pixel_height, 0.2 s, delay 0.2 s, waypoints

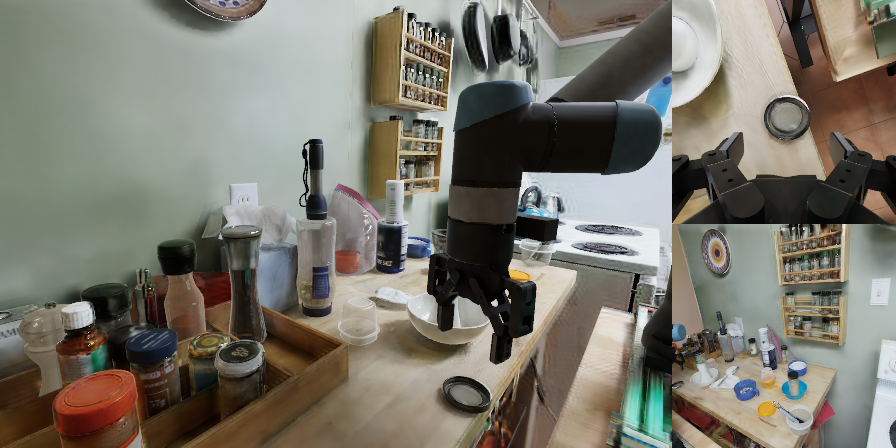R 173 224 394, 0 100 0, 46 0 -89, 76. Camera 311, 0 19 98, 100 -1 0

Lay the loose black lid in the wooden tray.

R468367046500500500501
